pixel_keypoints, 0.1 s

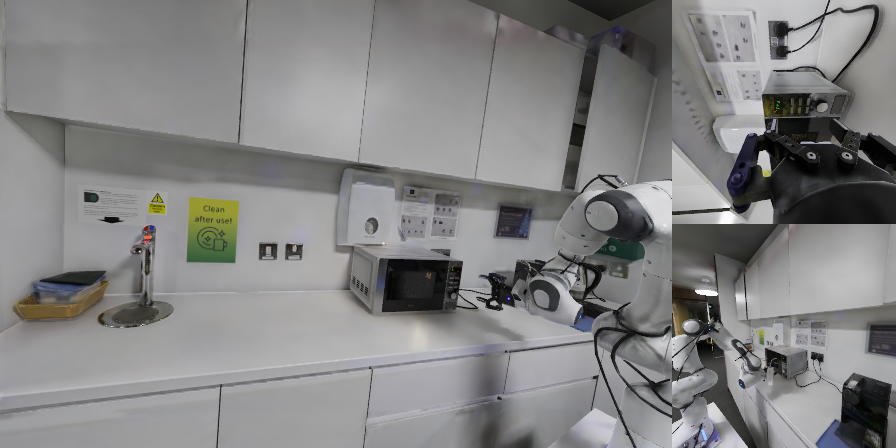R 611 271 1159, -51 -8 86, -7 100 5, 88. Camera 480, 10 -99 -9

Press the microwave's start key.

done
